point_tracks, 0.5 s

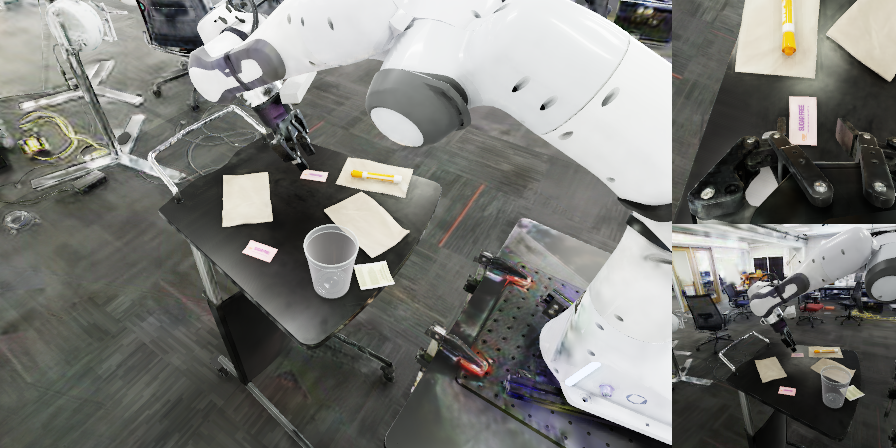R -68 -151 942, 48 69 54, -22 69 -68, 51. Camera 624, 0 -69 -72
0: (277.5, 115.6, 0.877)
1: (310.7, 150.0, 0.966)
2: (302.3, 167.9, 0.918)

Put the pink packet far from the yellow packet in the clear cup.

0: (278.6, 125.0, 0.896)
1: (311.0, 157.9, 0.986)
2: (302.8, 175.9, 0.937)
